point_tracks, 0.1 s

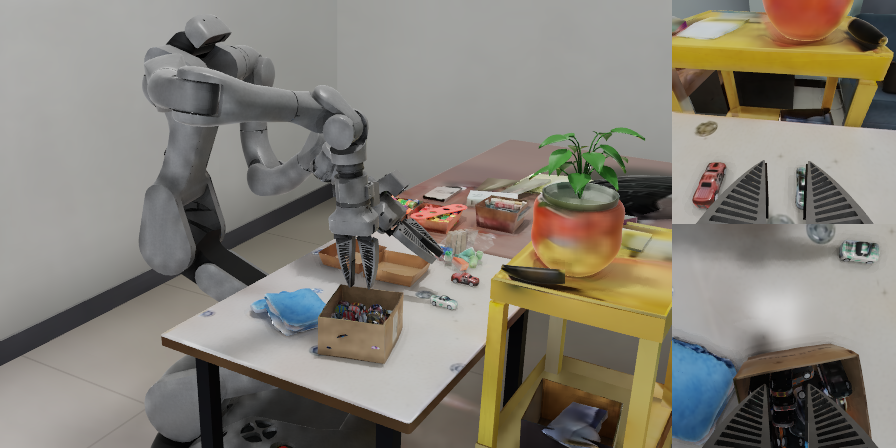R 53 122 1723, 9 94 32, 89 7 -45, 36. L 228 70 1869, 72 67 -17, -47 29 -84, 37. Camera 818, 0 -94 -34
0: (355.8, 228.2, 1.684)
1: (348.9, 279.2, 1.736)
2: (372.3, 281.8, 1.710)
10: (395.4, 219.6, 1.889)
11: (428.7, 257.9, 1.845)
12: (437.6, 250.0, 1.892)

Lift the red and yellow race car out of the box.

0: (354.6, 230.4, 1.688)
1: (347.2, 281.0, 1.740)
2: (371.1, 283.8, 1.714)
10: (395.4, 219.7, 1.889)
11: (428.7, 258.1, 1.844)
12: (437.7, 249.9, 1.893)
